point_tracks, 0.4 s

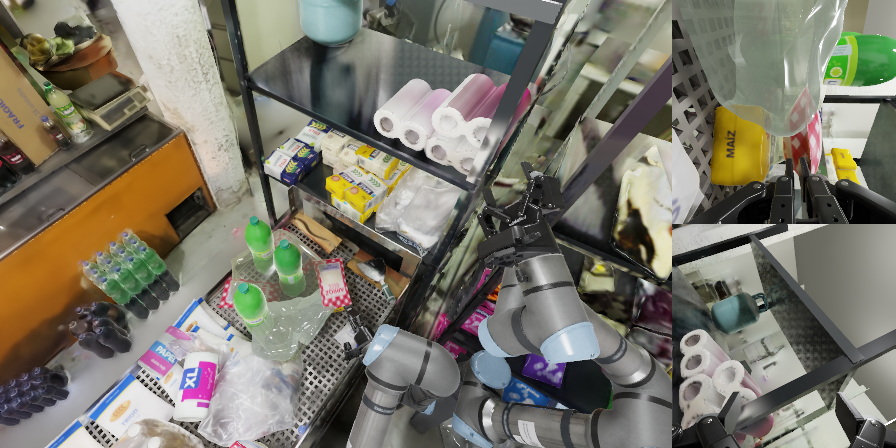R 314 -90 656, -12 -90 42, 43 -43 -79, 88. L 40 311 1316, -47 -66 58, -3 -65 -76, 9. Camera 1341, 0 -59 -81
0: (526.4, 234.4, 0.606)
1: (482.2, 190.3, 0.699)
2: (529.2, 159.2, 0.614)
10: (363.2, 334.3, 1.246)
11: (346.7, 305.3, 1.305)
12: (346.8, 309.0, 1.328)

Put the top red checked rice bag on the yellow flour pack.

0: (526.5, 234.4, 0.606)
1: (482.3, 190.2, 0.699)
2: (529.2, 159.2, 0.614)
10: (363.6, 335.6, 1.245)
11: (347.0, 307.0, 1.306)
12: (347.0, 309.5, 1.322)
